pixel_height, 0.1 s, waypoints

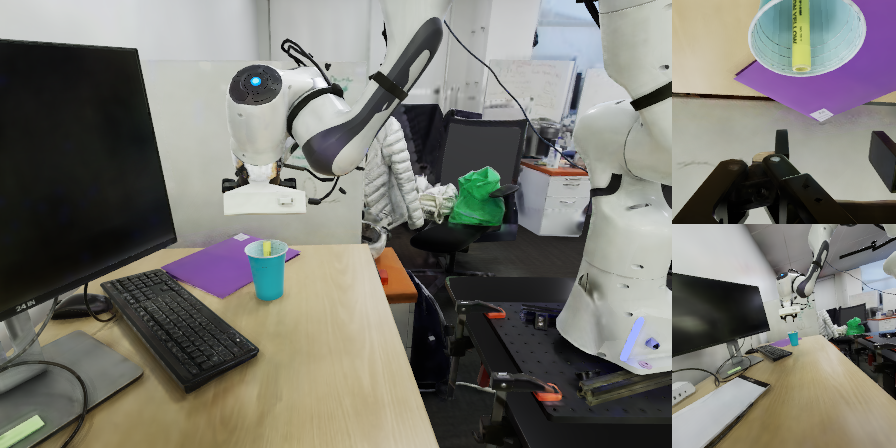R -159 255 775, -15 73 67, -98 -4 -18, 57. Camera 469, 0 35 94, 100 0 0

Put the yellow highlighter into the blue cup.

R264205223498500495531
